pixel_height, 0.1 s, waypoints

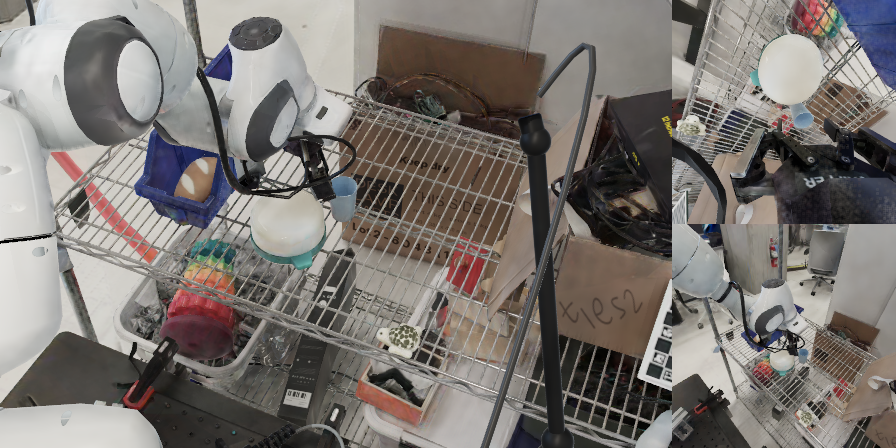R -26 965 1009, 23 95 22, -23 -17 96, 74. Camera 1079, 0 73 69, 100 1 0

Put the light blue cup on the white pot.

R329180098491489487499
